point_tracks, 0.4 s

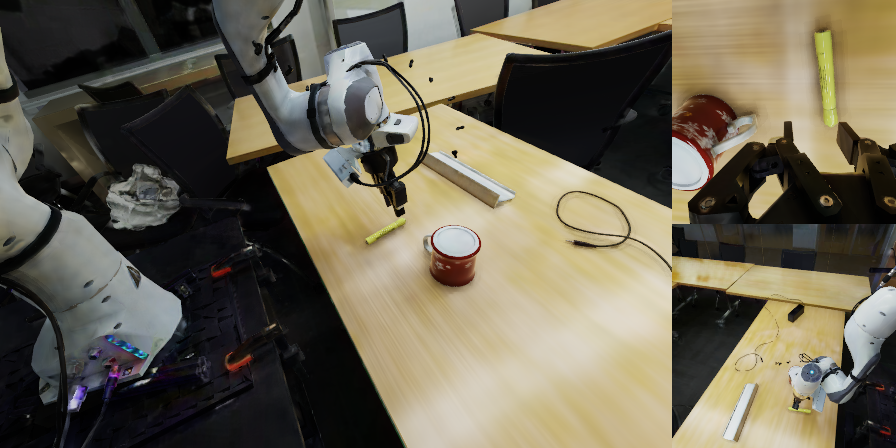R 135 -40 711, 35 74 58, -29 -50 81, 46. Camera 558, -17 -73 -67
0: (380.8, 162.3, 0.641)
1: (401.2, 213.4, 0.684)
2: (388.4, 200.3, 0.738)

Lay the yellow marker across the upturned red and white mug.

0: (384.4, 159.9, 0.640)
1: (398.1, 211.2, 0.695)
2: (381.2, 198.2, 0.742)
